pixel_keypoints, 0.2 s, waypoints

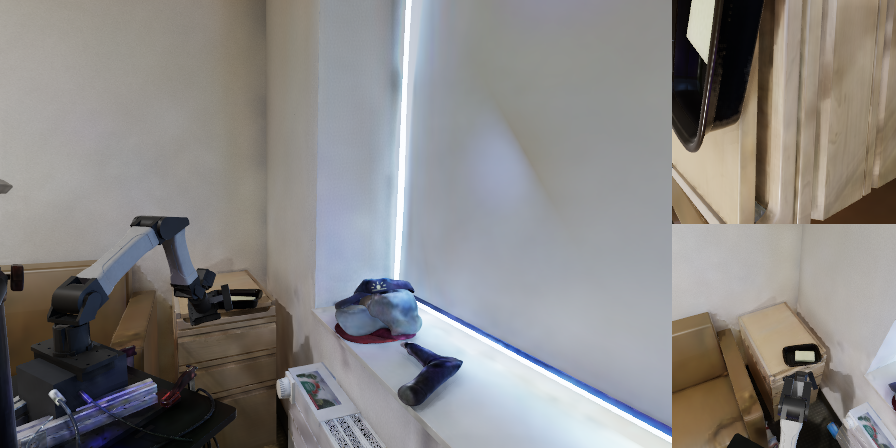R -520 343 1326, -13 52 84, 31 83 -46, 52. Camera 522, 2 -99 -13

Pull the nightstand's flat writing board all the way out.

R351632502356637499357660501
